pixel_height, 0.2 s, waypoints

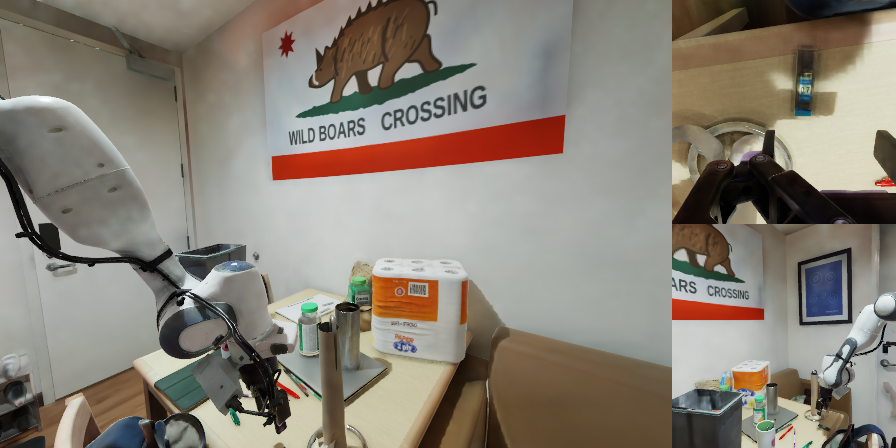R -146 466 517, 11 99 12, -69 -1 72, 74. Camera 566, 0 11 99, 100 2 0

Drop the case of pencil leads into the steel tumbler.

R278417097500503499500
